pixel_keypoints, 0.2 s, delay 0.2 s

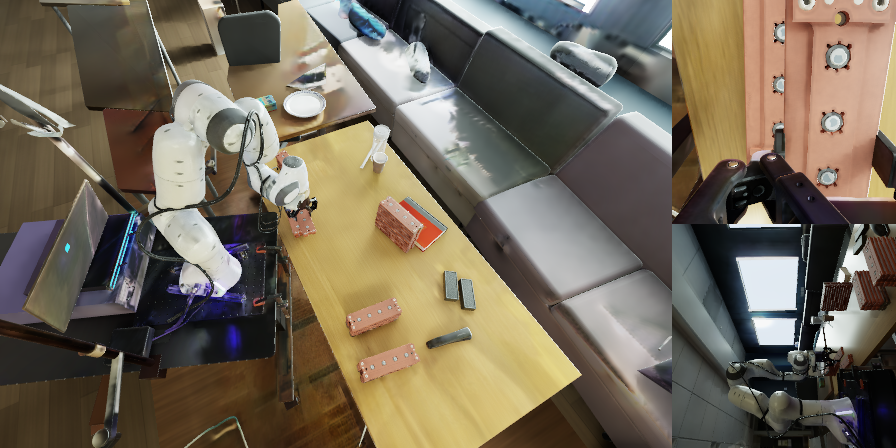R -146 -33 1317, 0 53 85, 93 -31 19, 61. Camera 1173, 1 -54 -84

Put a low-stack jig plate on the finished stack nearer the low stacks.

R475477450473504454481498452
